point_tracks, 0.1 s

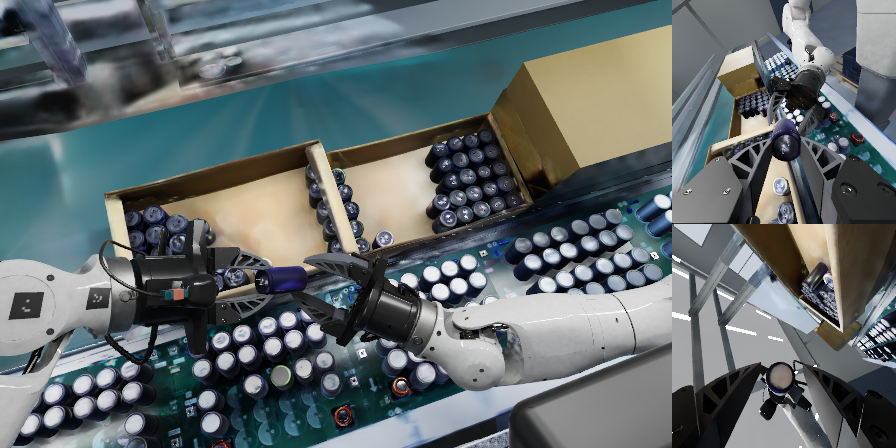R -43 77 588, -92 -39 -3, -37 86 36, 51. L -90 74 548, 76 1 65, 4 100 -6, 35. Camera 834, 0 -46 -89
0: (385.4, 314.3, 0.591)
1: (314.0, 259.2, 0.575)
2: (295.9, 301.3, 0.600)
10: (169.8, 290.0, 0.469)
11: (265.6, 303.6, 0.546)
12: (264.5, 260.2, 0.549)

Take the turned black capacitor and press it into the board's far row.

0: (378.4, 314.2, 0.581)
1: (305.0, 259.4, 0.566)
2: (287.9, 300.2, 0.590)
10: (170.0, 290.2, 0.469)
11: (265.4, 289.9, 0.547)
12: (265.0, 274.1, 0.548)
